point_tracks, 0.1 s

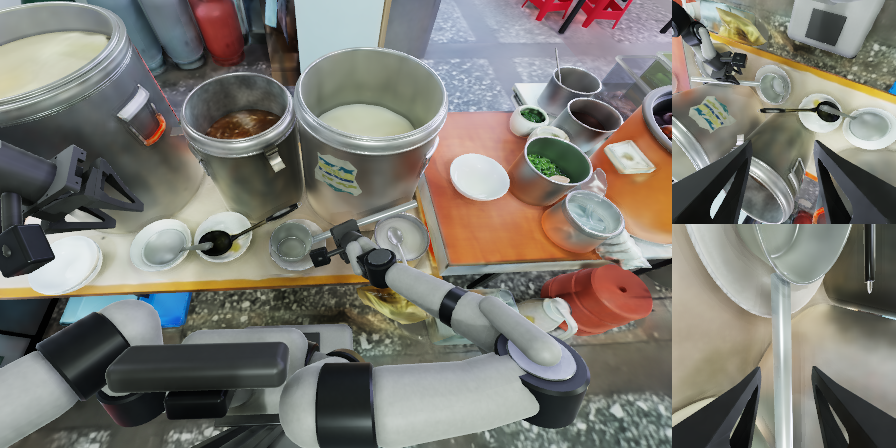R 10 30 779, -31 -18 93, -35 -89 -29, 44. L -310 -15 395, 36 34 87, -88 42 20, 54. Base. Camera 807, 2 -49 -87
0: (355.5, 245.0, 0.667)
1: (343.3, 244.3, 0.788)
2: (335.6, 224.5, 0.770)
10: (3.0, 170.5, 0.291)
11: (102.6, 224.0, 0.402)
12: (139.6, 202.1, 0.387)
base: (0.000, 0.000, 0.000)

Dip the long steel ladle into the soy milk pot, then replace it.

0: (354.1, 245.5, 0.669)
1: (342.2, 244.9, 0.791)
2: (334.4, 224.8, 0.772)
10: (2.9, 170.7, 0.291)
11: (102.6, 224.0, 0.403)
12: (139.7, 202.1, 0.387)
